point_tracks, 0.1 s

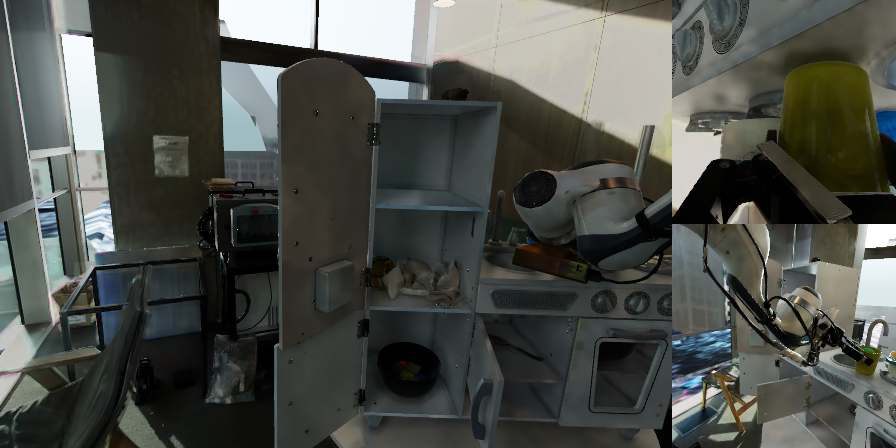R 554 63 845, 64 35 68, -66 -21 72, 72. Camera 293, 3 -97 -23
0: (561.4, 233.8, 0.763)
1: (595.6, 256.1, 0.811)
2: (551.0, 245.9, 0.878)

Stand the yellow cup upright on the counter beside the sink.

0: (564.0, 237.4, 0.756)
1: (589.6, 256.0, 0.817)
2: (564.0, 250.2, 0.856)
